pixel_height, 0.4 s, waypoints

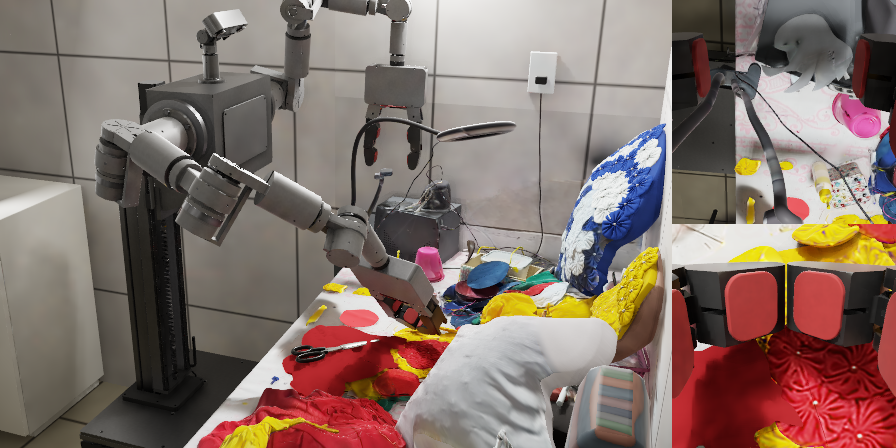R 207 851 1611, 40 79 47, 76 1 -65, 1. L 168 601 2187, -2 100 -3, 95 1 -31, 106. Camera 890, 0 34 94, 100 0 0

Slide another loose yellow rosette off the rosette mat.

R404325040500496499499 L392162289500500500500
